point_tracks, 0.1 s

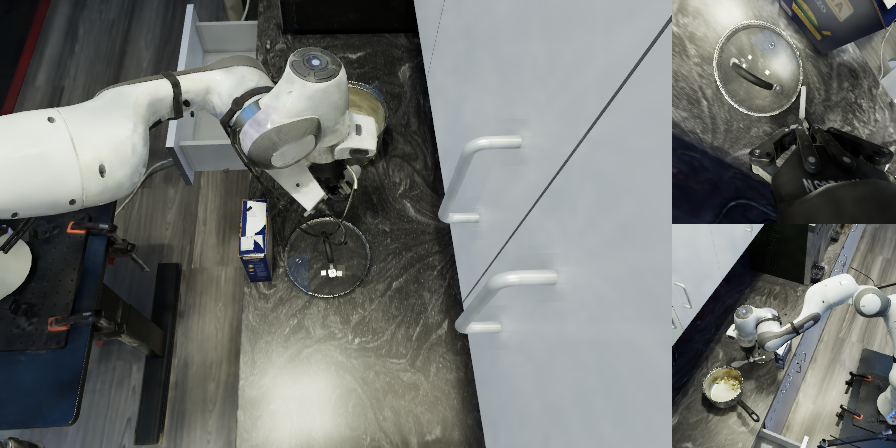R -17 -60 945, 3 44 90, -69 -64 34, 10. Camera 880, 0 -46 -89
0: (324.6, 158.5, 0.838)
1: (332.7, 198.0, 0.940)
2: (322.4, 188.6, 0.950)

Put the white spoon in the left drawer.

0: (316.3, 139.9, 0.773)
1: (323.7, 183.0, 0.877)
2: (316.0, 176.4, 0.884)
